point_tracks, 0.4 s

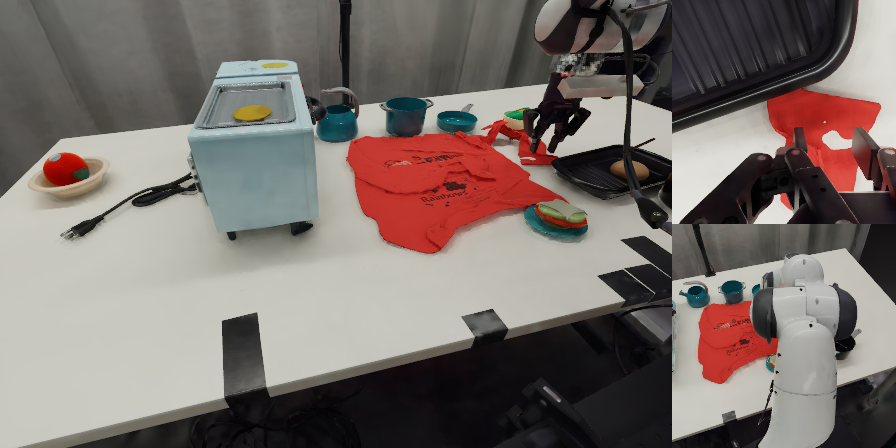R 491 -181 778, 3 79 62, -100 2 2, 40. Camera 391, -3 -78 -62
0: (563.1, 95.7, 0.704)
1: (555.8, 147.4, 0.778)
2: (530.3, 148.1, 0.779)

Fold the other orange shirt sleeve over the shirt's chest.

0: (564.0, 96.3, 0.705)
1: (556.8, 147.9, 0.778)
2: (531.0, 148.6, 0.779)
